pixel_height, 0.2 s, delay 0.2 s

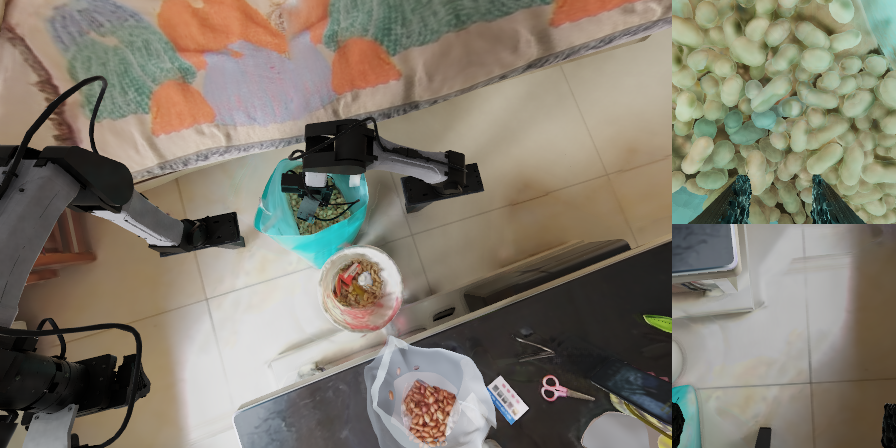R -343 510 -200, 10 89 -45, -97 -1 -23, 94. L -71 1062 224, -7 100 -3, -94 -6 34, 31. Camera 1168, 0 99 13, 100 0 0

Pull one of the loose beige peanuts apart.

R114395658 L321199091503499493499
